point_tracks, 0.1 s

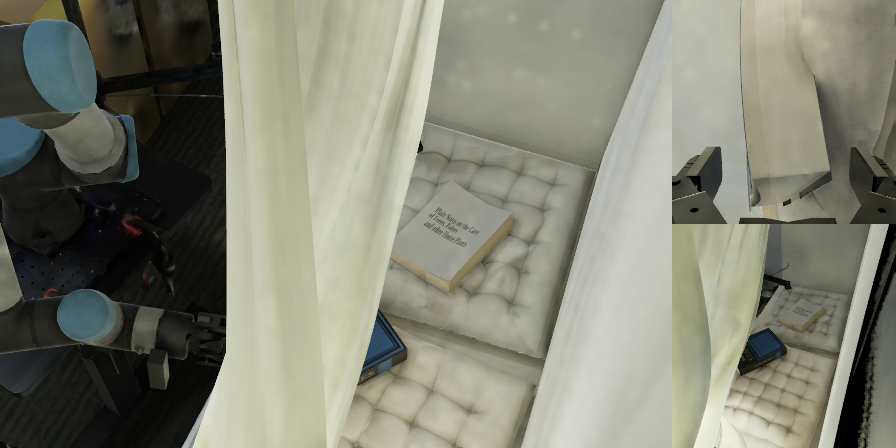R -133 202 1368, 99 16 3, -12 58 80, 70. Camera 1299, 0 -60 -80
0: (182.1, 336.0, 1.364)
1: (256.0, 334.6, 1.332)
2: (253.7, 360.2, 1.404)

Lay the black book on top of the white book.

0: (192.9, 336.4, 1.368)
1: (266.1, 339.8, 1.350)
2: (265.0, 354.2, 1.391)
